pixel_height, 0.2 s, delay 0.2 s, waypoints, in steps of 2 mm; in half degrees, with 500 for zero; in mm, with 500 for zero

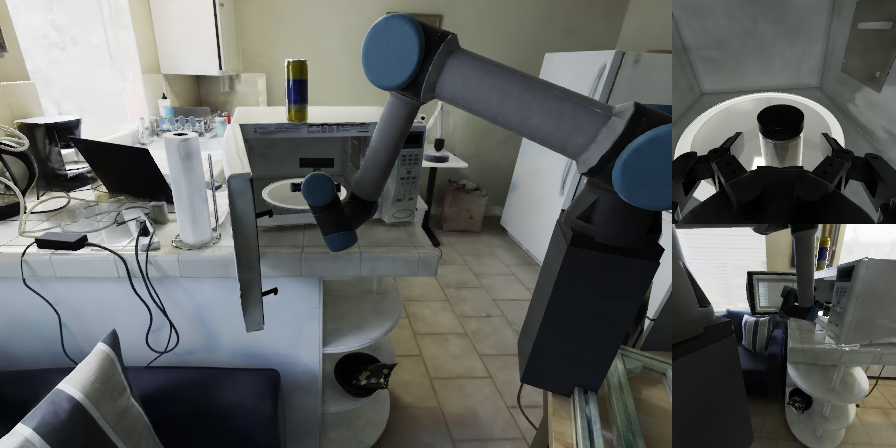R -52 340 1010, -7 31 95, 100 0 8, 85. Camera 1028, 1 42 91, 100 -3 0

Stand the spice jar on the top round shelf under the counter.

R316188344500500500460
